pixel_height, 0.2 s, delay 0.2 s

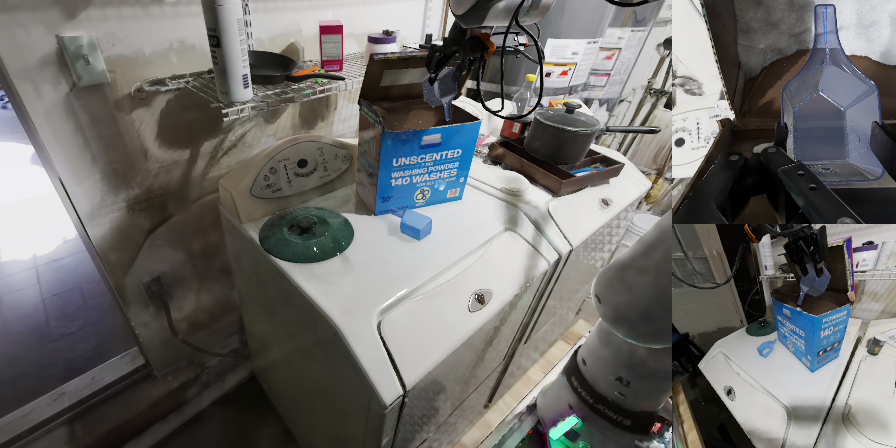R 273 218 939, -12 87 47, -96 2 -29, 62. Camera 555, 1 58 81, 100 -1 0

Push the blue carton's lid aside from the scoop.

R439087317489544524460
